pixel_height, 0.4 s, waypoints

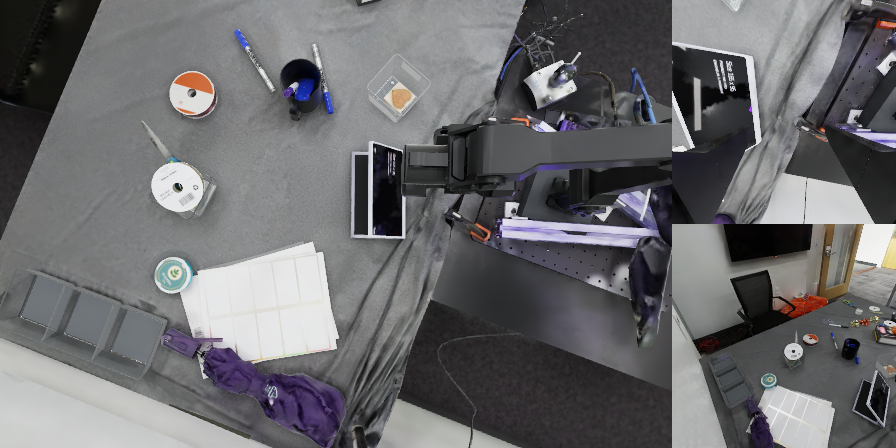R 209 717 114, 6 100 0, 100 -6 -1, 84. Camera 855, 0 100 6, 100 0 0

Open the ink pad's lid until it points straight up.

R446185149500500499501
